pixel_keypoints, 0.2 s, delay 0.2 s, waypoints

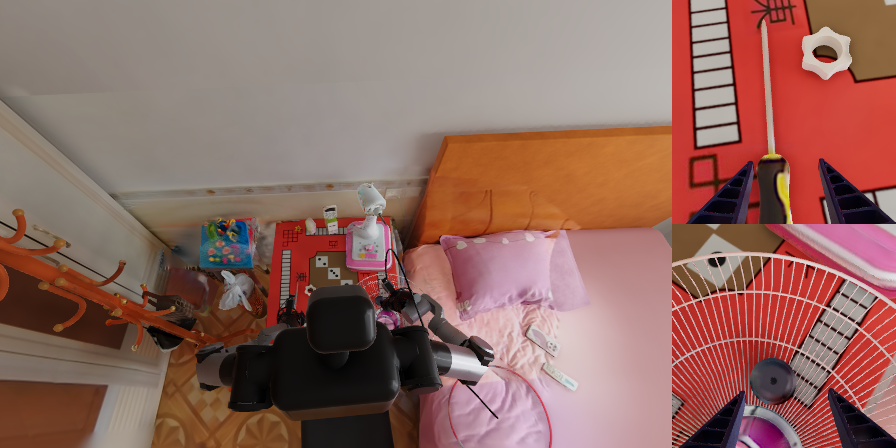R 236 346 1440, -34 2 94, 80 -52 30, 64. L -190 417 1447, 7 -16 98, 100 7 -6, 51. Camera 1511, -2 -51 -86

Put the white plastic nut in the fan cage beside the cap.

R573619474551619474566601477 L461627513476615511458612513
